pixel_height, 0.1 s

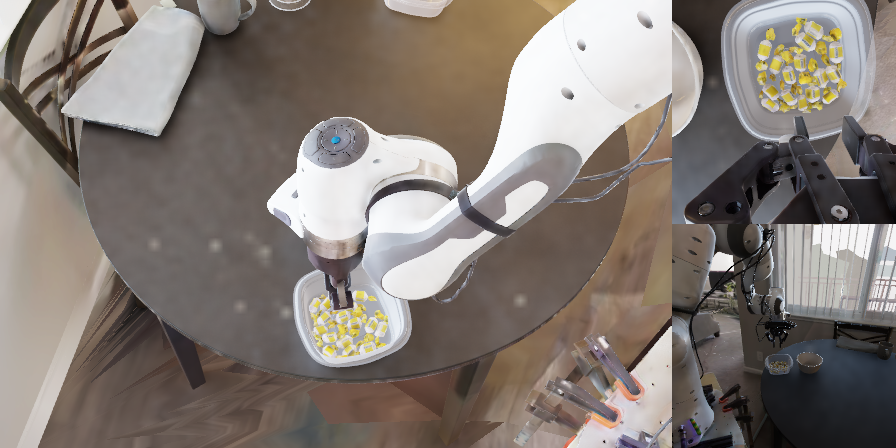R 0 929 470, 1 100 0, 15 0 -99, 33. Camera 1082, 0 85 53, 100 0 0

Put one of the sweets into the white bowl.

R343289135507496502490
